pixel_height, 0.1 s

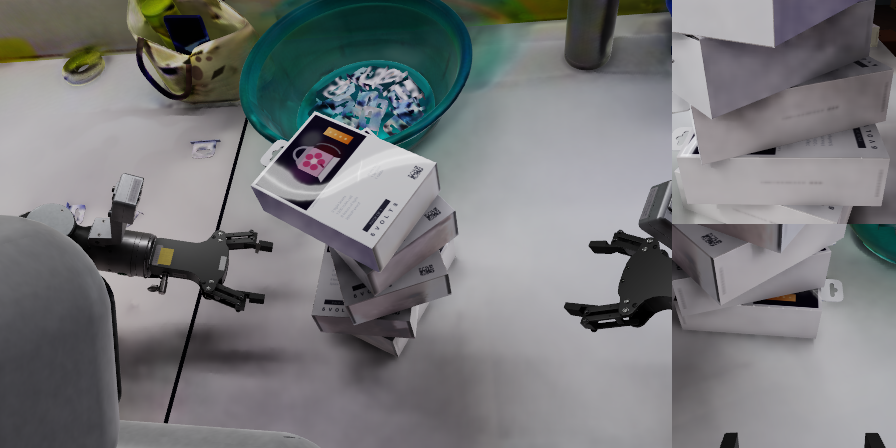R 130 677 349, -73 53 44, 49 -4 87, 70. L -264 734 437, 93 35 -9, -9 0 -100, 70. Camera 802, -18 82 55, 98 21 0

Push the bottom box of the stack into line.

R572259147503501507500 L259271068500500500500
